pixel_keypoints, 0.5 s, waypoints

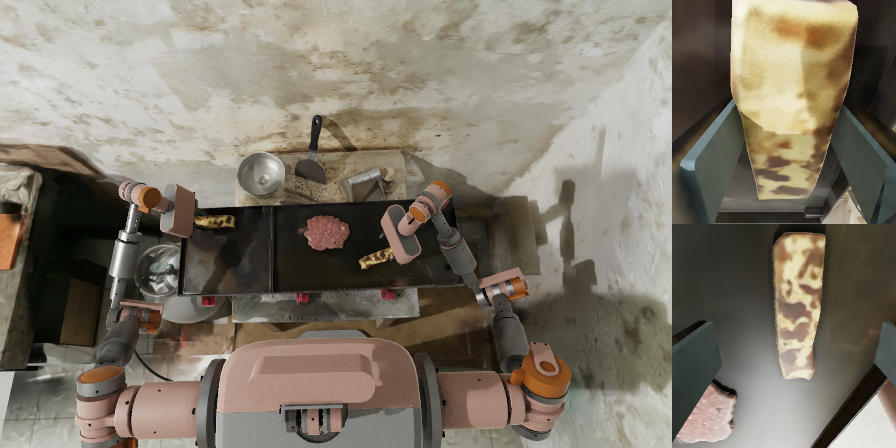R 157 69 1215, -12 33 94, 36 90 -27, 71. L -417 -8 1306, 38 26 89, -3 -96 29, 40. Camera 1324, -1 -34 -94

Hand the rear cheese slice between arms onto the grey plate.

R564516500548516499558553501 L343480502371481503369513500
